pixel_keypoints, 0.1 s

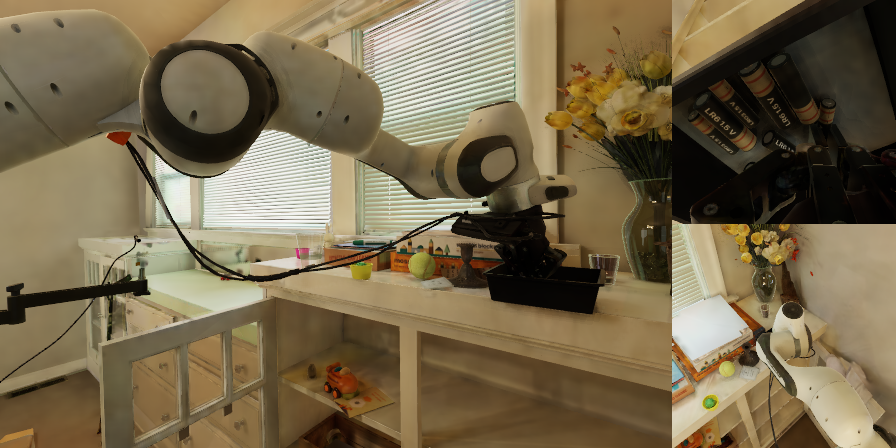R 378 118 619, 36 90 24, -36 -10 93, 9. Camera 164, -2 -100 -3

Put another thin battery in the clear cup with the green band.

R678461486696552494686549481
